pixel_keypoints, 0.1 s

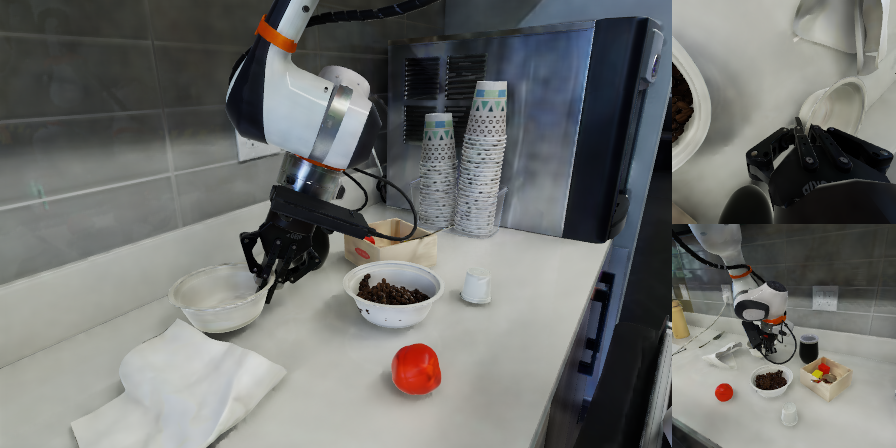R -111 107 626, -36 92 15, -88 -29 -38, 7. Camera 339, -4 -95 -32

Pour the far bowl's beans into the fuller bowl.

R456507512436612514423607517
